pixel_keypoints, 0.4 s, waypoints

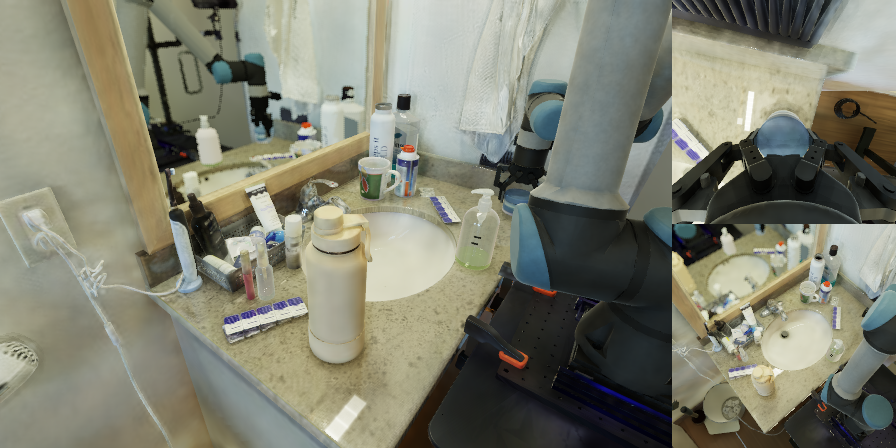R 486 -62 976, 1 86 51, 88 23 -41, 68. Camera 499, 0 -86 -51

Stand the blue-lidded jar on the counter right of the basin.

R691408506669468498690474513
